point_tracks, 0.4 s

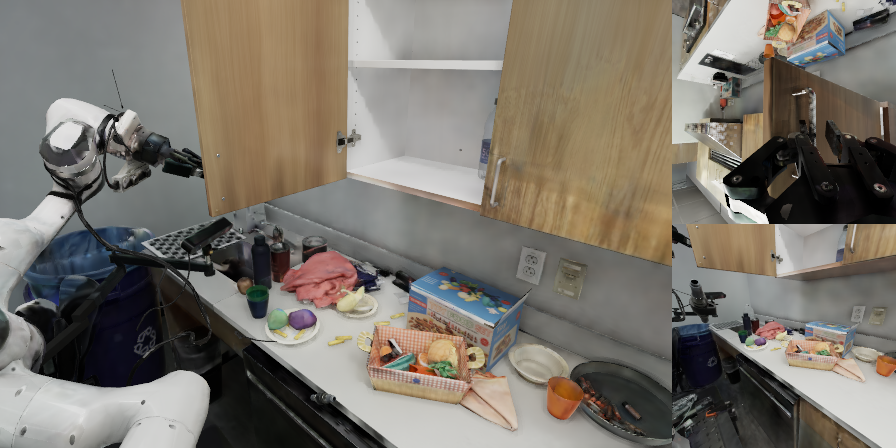R -300 -120 921, 91 38 17, -1 -39 92, 26. Camera 834, 0 -92 -39
0: (159.5, 152.6, 0.900)
1: (206.5, 176.2, 0.899)
2: (212.2, 171.0, 0.942)

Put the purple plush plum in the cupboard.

0: (130.0, 143.0, 0.865)
1: (179.5, 168.3, 0.870)
2: (185.7, 163.5, 0.913)
